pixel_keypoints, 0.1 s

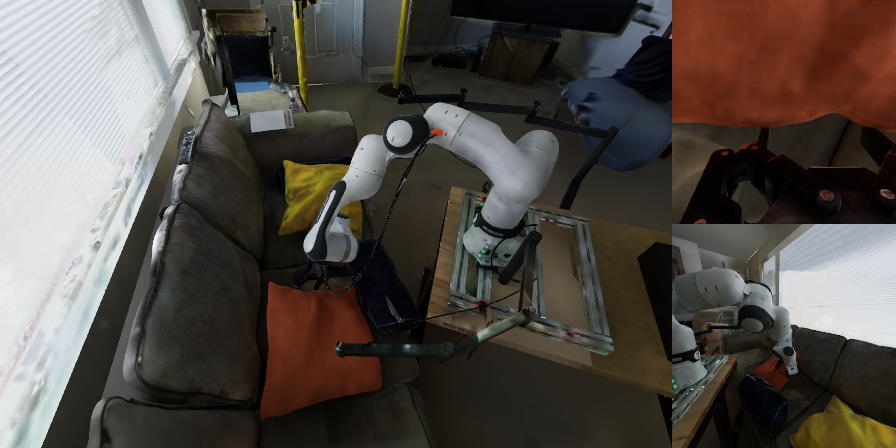R -118 257 1206, -38 84 38, -77 -6 -63, 88. Camera 1360, 0 -67 -75

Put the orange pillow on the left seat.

R480564500482599503457603497
